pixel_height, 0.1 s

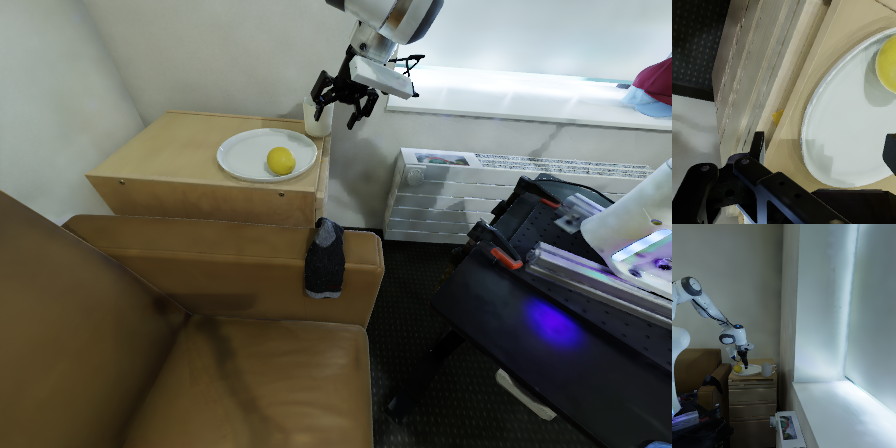R 8 277 607, -37 93 9, -89 -32 -32, 88. Camera 423, 4 72 69, 100 -6 0

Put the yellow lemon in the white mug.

R327128150506494487500
